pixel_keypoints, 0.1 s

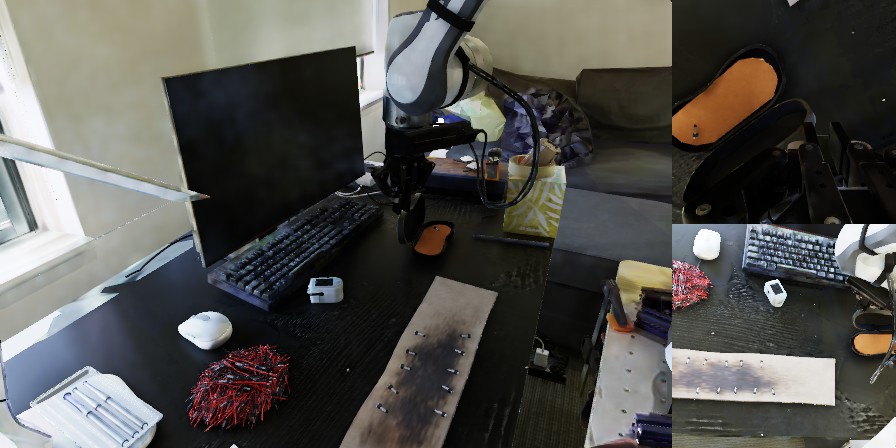R 128 -35 911, 1 88 48, -88 24 -41, 15. Camera 497, -5 -90 -44

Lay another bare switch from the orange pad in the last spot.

R556408454558495453549498462
